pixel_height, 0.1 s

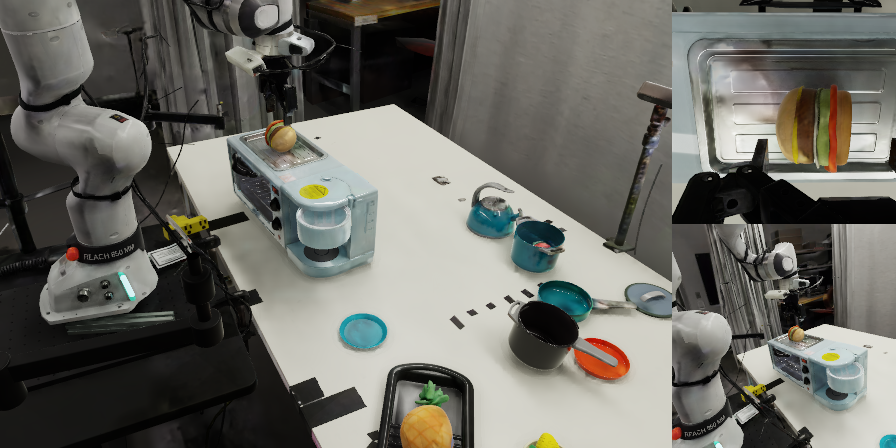R -141 523 1243, 0 100 2, -54 -2 84, 88. Camera 805, 0 56 83, 100 0 0

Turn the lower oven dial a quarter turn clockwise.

R273108315497501499501
